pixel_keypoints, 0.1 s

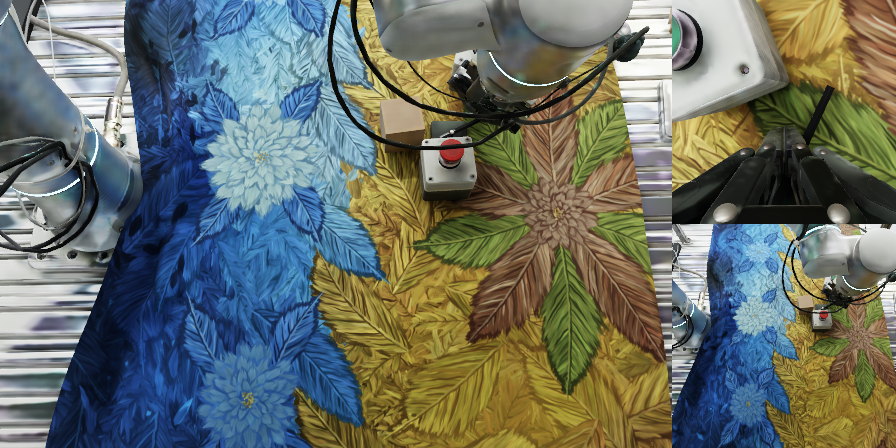R 219 -173 912, 5 5 100, 78 62 -7, 0. Camera 825, -5 -36 -93

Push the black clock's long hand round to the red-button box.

R659305498636333499646346498
